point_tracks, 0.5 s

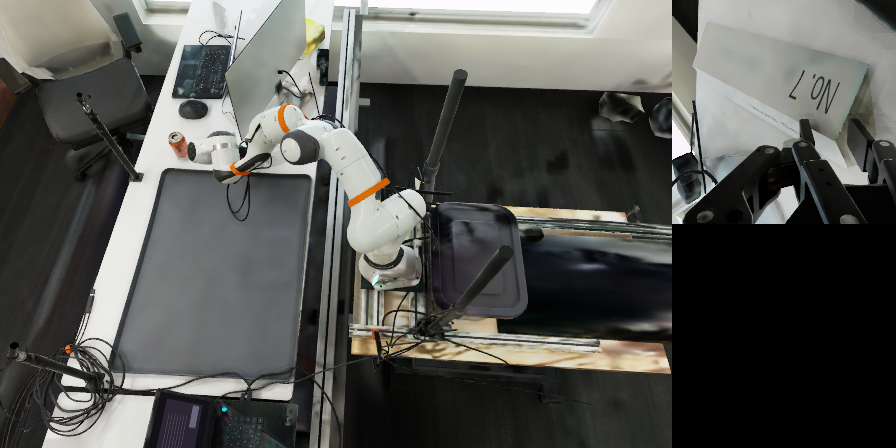R -310 -281 1788, 58 -7 81, -65 57 51, 32. Camera 1481, 0 -46 -89
0: (239.5, 154.5, 1.690)
1: (265.0, 152.3, 1.775)
2: (258.0, 160.4, 1.801)

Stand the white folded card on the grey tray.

0: (239.4, 154.3, 1.687)
1: (264.7, 152.0, 1.772)
2: (257.7, 160.0, 1.798)
